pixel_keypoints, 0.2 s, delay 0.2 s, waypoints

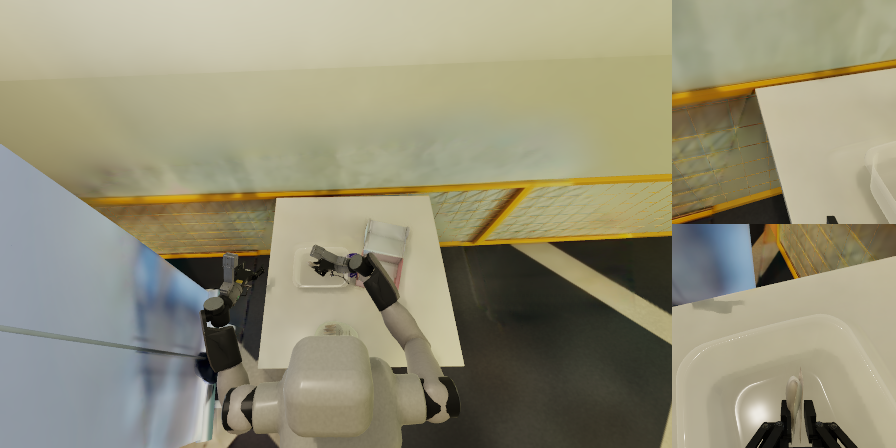R -88 177 1217, -70 11 71, 32 -84 45, 11. L -334 168 1142, 19 -43 88, 98 17 -12, 70. Camera 1227, -1 -49 -87

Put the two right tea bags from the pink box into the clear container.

R498565515476574511481558518
